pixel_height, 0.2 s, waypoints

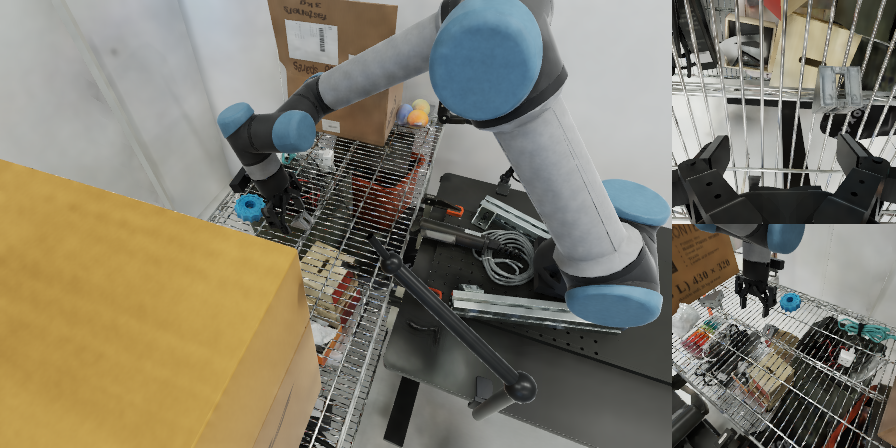R -113 690 600, 32 94 -11, 31 0 95, 80. Camera 770, -1 77 64, 100 1 0

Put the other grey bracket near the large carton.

R300205072497504491501
